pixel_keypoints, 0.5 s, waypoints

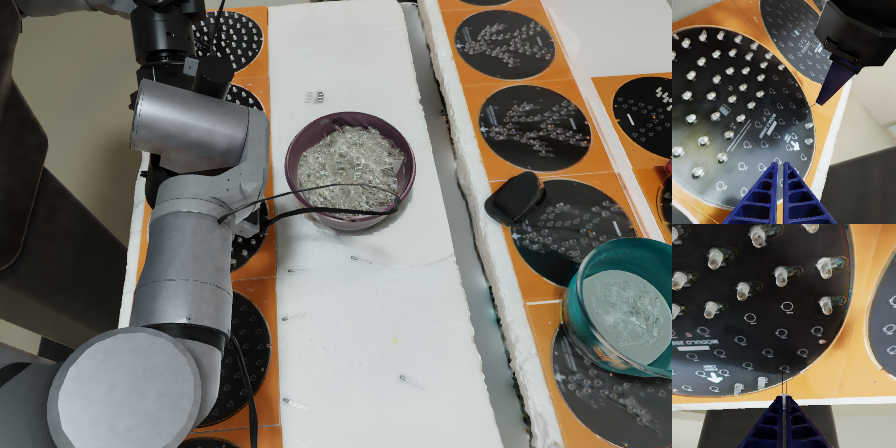R -249 37 663, -37 45 82, 7 89 -46, 4. L -241 -92 700, 15 99 -1, -64 9 -76, 6. Camera 643, 0 -45 -89

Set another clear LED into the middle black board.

R340488523334535518334552521 L333296500339411503351411498
